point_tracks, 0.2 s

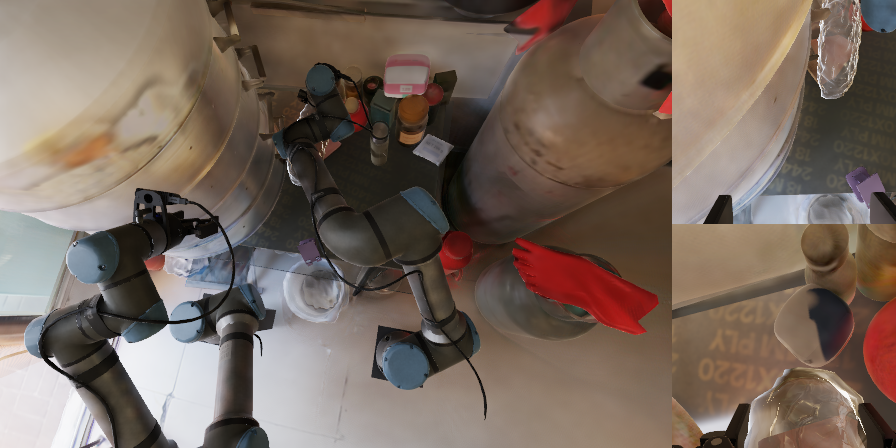R -57 -406 1204, -4 -11 99, 94 33 7, 72. L -329 -17 837, 19 -25 95, 98 14 -16, 88. Camera 1715, -11 -24 -96
0: (319.2, 99.0, 1.085)
1: (307.1, 102.7, 1.201)
2: (332.1, 112.2, 1.208)
10: (167.7, 230.5, 0.724)
11: (220.6, 220.3, 0.829)
12: (180.0, 214.0, 0.846)

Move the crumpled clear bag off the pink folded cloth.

0: (319.1, 98.5, 1.082)
1: (312.2, 104.1, 1.199)
2: (326.7, 109.6, 1.203)
